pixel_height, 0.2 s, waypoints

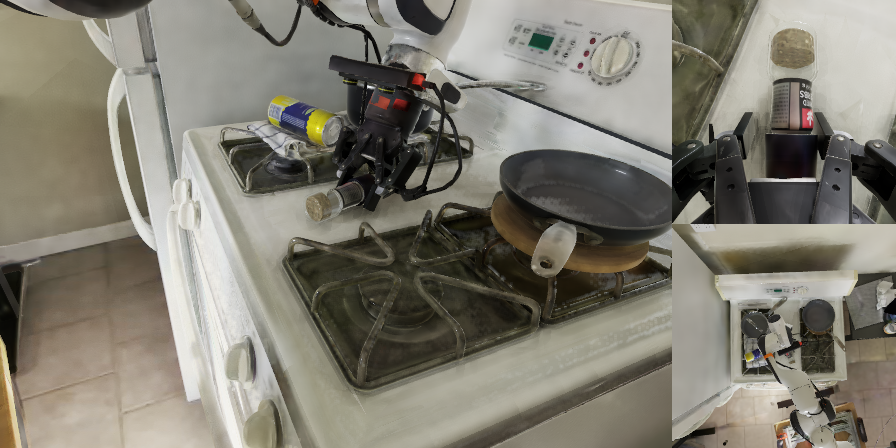R 37 321 589, -37 83 -42, -70 5 71, 56. Camera 338, 1 53 85, 100 -3 0

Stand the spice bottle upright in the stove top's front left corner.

R361189021506501501499
